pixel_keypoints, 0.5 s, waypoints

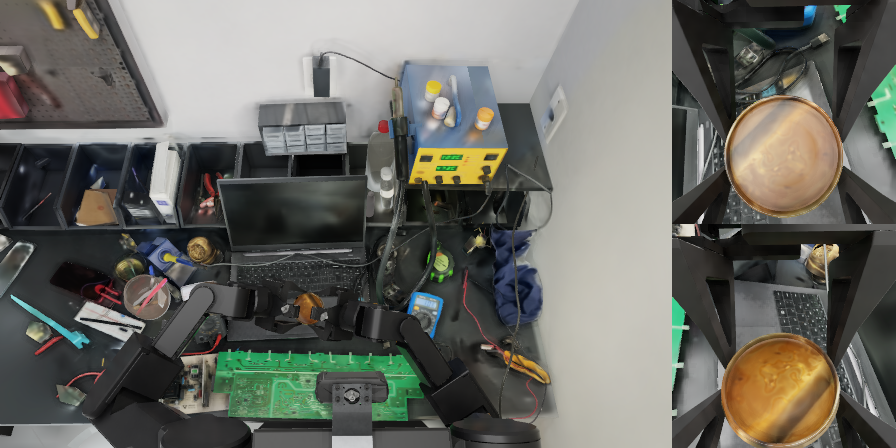R -45 194 1087, -76 -4 65, 16 -98 12, 69. L -84 189 1091, 73 19 65, -16 98 -10, 69. Camera 1180, 0 -49 -87

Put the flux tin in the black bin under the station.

R522640500477654500482599499 L419617500459658500467589501
